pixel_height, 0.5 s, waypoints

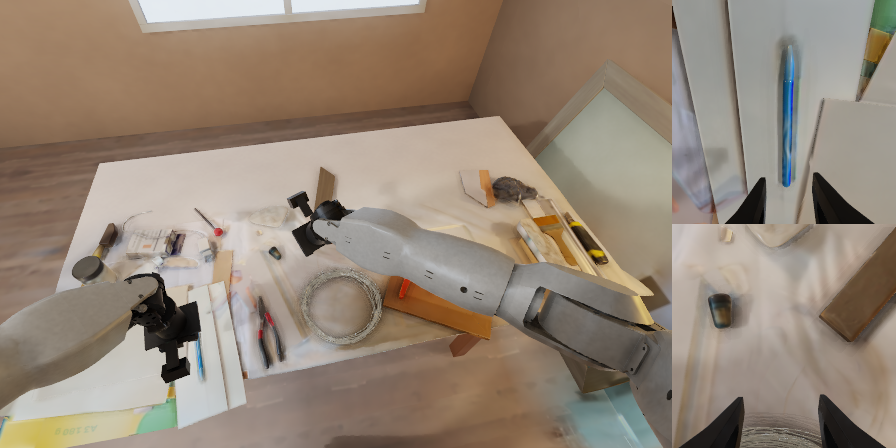R -66 695 478, -28 87 40, 81 0 59, 46. L -322 724 235, -1 100 0, -93 0 -36, 27. Base. Head 0 53. Camera 816, 0 80 60, 100 0 0

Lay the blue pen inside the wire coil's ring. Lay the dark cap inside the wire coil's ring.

R274238089501497501501 L188339091500500500499 B500500500
